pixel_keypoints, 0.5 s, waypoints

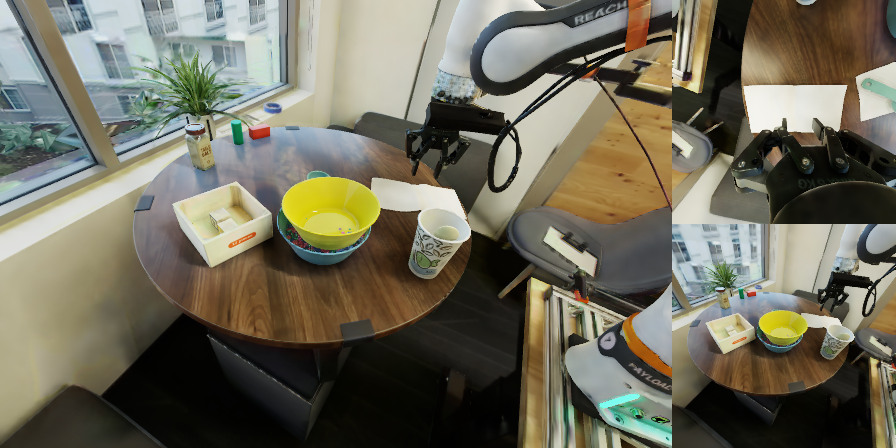R 214 -124 666, -9 74 67, -99 -13 1, 49. Camera 413, 10 -74 -66

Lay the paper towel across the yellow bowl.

R595397576595463568566458567
